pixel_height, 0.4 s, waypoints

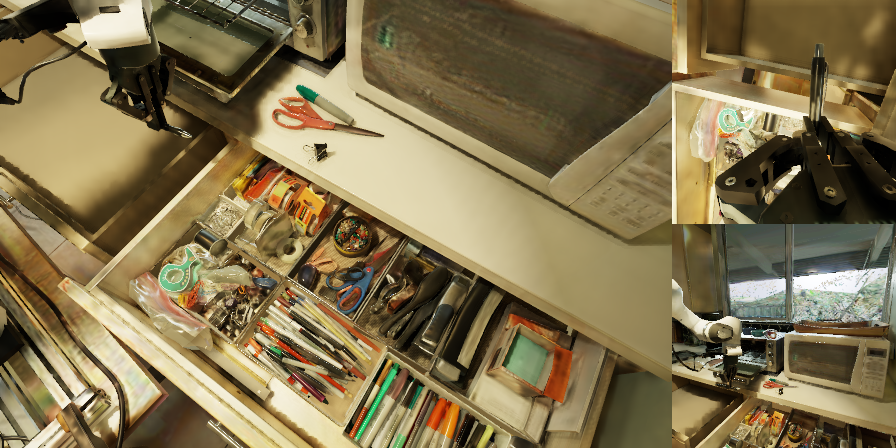R -295 449 417, -13 98 -12, 38 16 91, 12. Camera 757, 0 89 45, 100 0 0

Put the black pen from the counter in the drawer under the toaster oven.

R103134242495510500489
